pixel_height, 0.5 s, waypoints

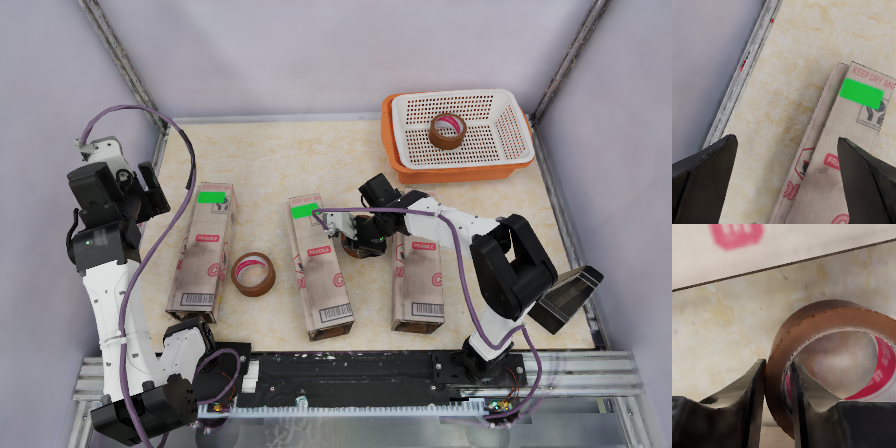R 33 907 432, -56 83 0, -3 -3 100, 16. L -415 678 443, -30 51 80, 94 1 34, 73. Camera 961, -2 87 49, 100 3 0

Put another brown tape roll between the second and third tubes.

R359257036496497500484 L136194296507501501501
